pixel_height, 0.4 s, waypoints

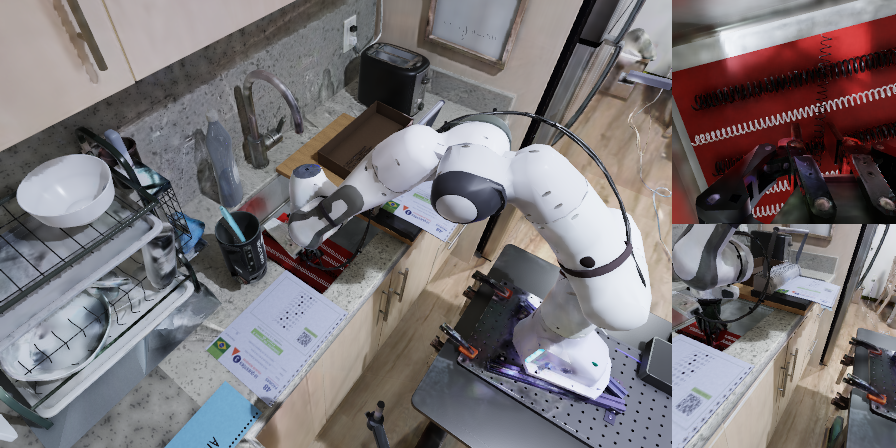R -90 1038 722, -6 99 -9, -64 4 77, 27. Camera 1074, 0 77 64, 100 0 0

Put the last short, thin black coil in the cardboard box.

R304262023502500503499
